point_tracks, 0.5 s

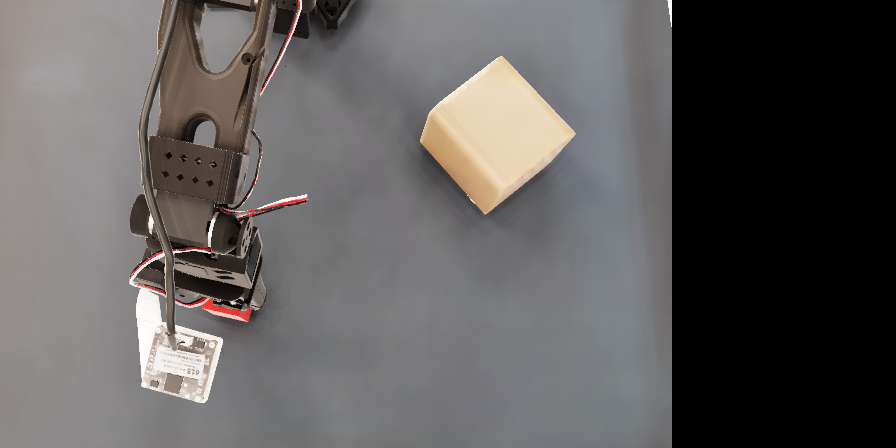R -83 52 532, -3 33 94, -97 -25 6, 29. Camera 551, 1 -24 -97
0: (205.1, 245.6, 0.419)
1: (259.2, 300.3, 0.530)
2: (198.3, 283.9, 0.533)

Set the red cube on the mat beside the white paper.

0: (207.4, 238.1, 0.408)
1: (253.1, 295.6, 0.519)
2: (207.7, 283.7, 0.521)
